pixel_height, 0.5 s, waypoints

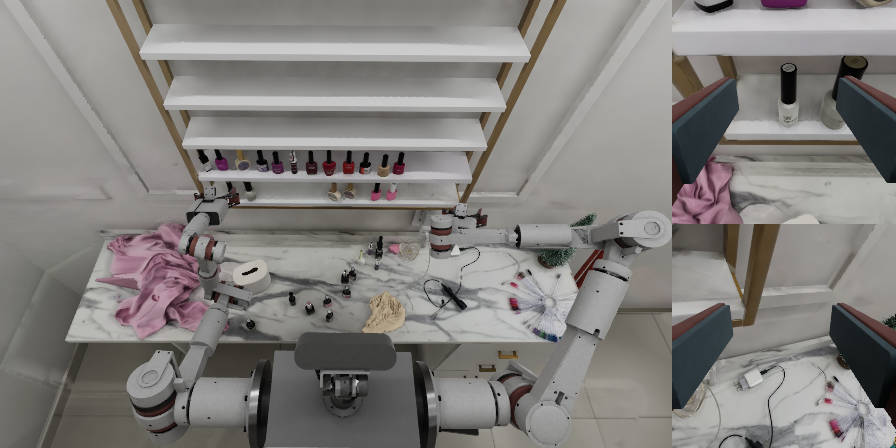R 398 893 640, 49 49 72, 87 -30 -39, 59. L -328 858 684, -1 50 87, 100 1 1, 59. Camera 1359, 1 83 55, 100 -1 0

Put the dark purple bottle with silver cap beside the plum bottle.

R468211466500500500501 L283203427494514497501
